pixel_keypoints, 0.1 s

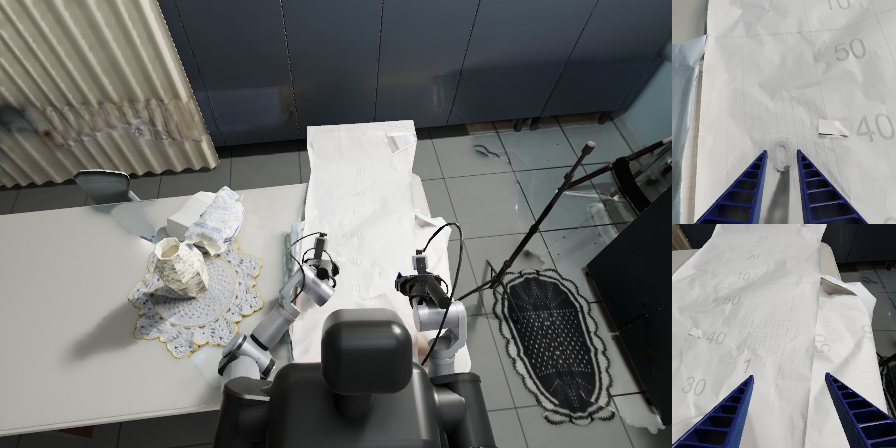R 238 153 1309, -10 -34 94, 99 -11 7, 72. L -41 134 1447, 11 -17 98, 99 13 -9, 31. Camera 1323, -3 -54 -84

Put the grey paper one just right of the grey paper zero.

R572600518557575520572574516 L474570479491557479469552481
